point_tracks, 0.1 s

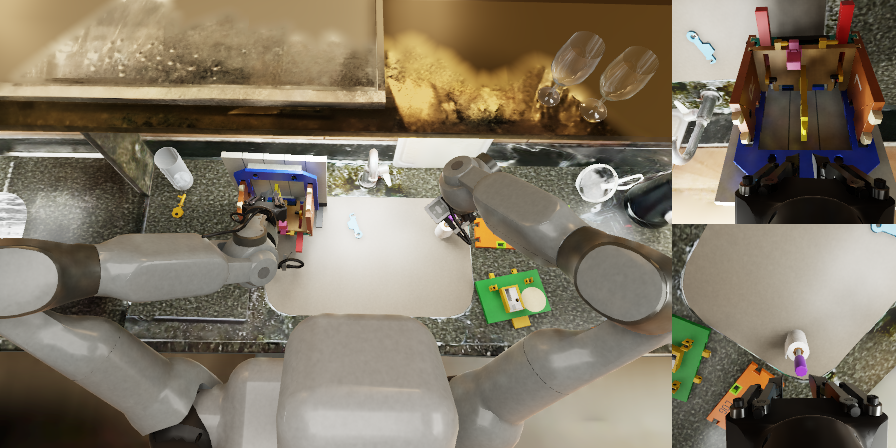R 291 -20 1115, 19 18 96, -60 -76 27, 31. L -146 -70 1038, 2 -43 90, -100 -6 0, 17. Camera 1217, 1 -33 -94
0: (458.6, 204.8, 0.999)
1: (462.5, 223.9, 1.108)
2: (448.5, 208.0, 1.121)
10: (263.1, 215.0, 0.930)
11: (263.9, 192.6, 1.038)
12: (280.0, 193.5, 1.038)

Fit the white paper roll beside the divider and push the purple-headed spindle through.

0: (457.9, 203.7, 1.004)
1: (461.7, 222.4, 1.113)
2: (448.0, 206.9, 1.126)
10: (263.1, 215.0, 0.930)
11: (264.0, 192.6, 1.038)
12: (279.9, 193.5, 1.038)
